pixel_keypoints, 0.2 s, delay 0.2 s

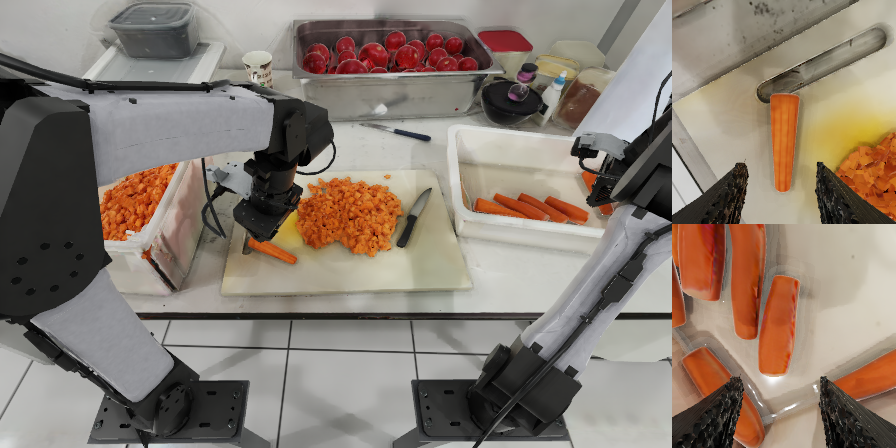R 513 -60 657, -12 55 82, 60 -62 51, 51. L -123 6 584, -26 49 83, 45 -70 55, 44. Camera 562, 1 -61 -79

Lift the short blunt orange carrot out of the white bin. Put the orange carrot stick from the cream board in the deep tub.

R810403505751480510761454501 L441462531443500523424535529
